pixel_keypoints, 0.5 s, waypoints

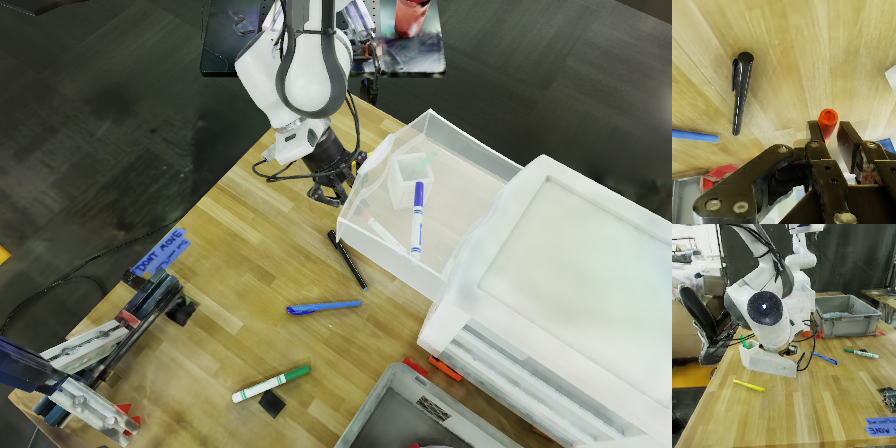R 41 -35 952, 51 70 49, 73 -66 17, 14. Camera 906, 1 -46 -89

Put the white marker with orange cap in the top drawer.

R454241358478347373489340367
